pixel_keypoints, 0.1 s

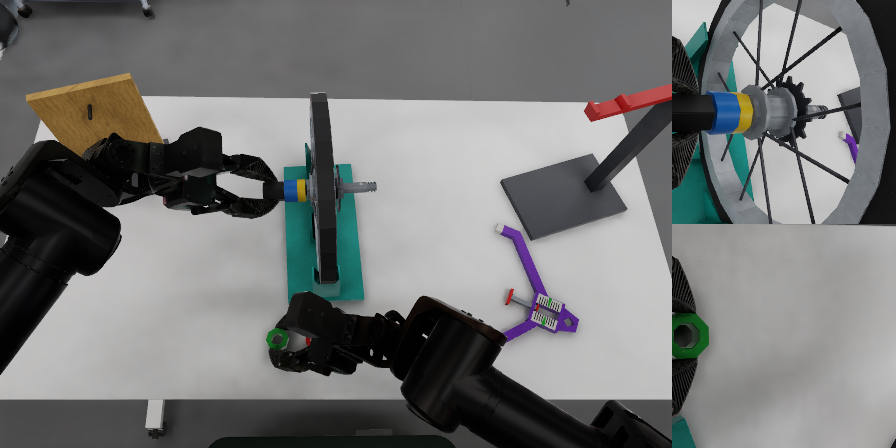R -96 189 843, -69 14 71, 25 -87 42, 34. L -100 -50 792, 69 8 72, 6 98 -17, 28. Camera 861, 3 -42 -90

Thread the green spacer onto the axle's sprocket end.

R508662467448669471453652456 L368435500436461503435442497
